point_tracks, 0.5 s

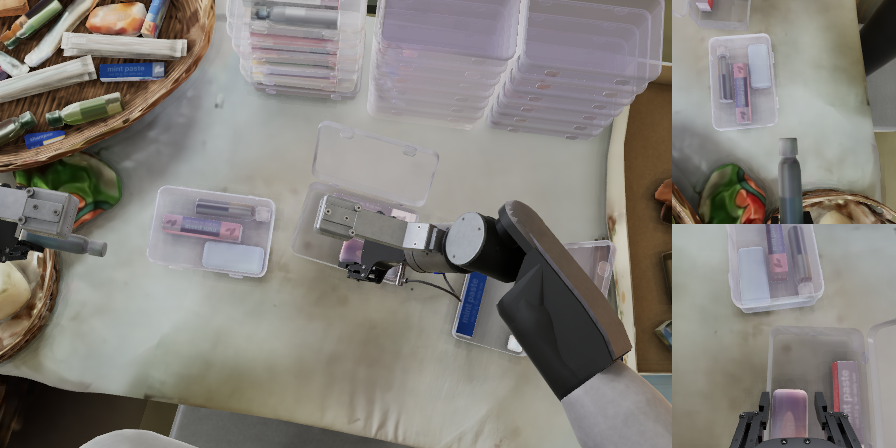R 24 31 1080, -53 3 85, 27 -94 20, 42. L -360 13 971, 26 25 93, -19 96 -20, 22. Camera 1118, 0 -21 -98
0: (408.2, 247.0, 0.978)
1: (347.5, 270.0, 1.073)
2: (359.9, 225.7, 1.086)
10: (-33.4, 207.8, 0.859)
11: (30.3, 251.9, 0.966)
12: (39.6, 217.7, 0.975)

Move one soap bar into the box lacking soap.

0: (408.8, 248.7, 0.991)
1: (351.7, 264.9, 1.089)
2: (360.6, 233.7, 1.098)
10: (-33.4, 207.8, 0.859)
11: (31.6, 247.2, 0.968)
12: (38.5, 222.0, 0.974)
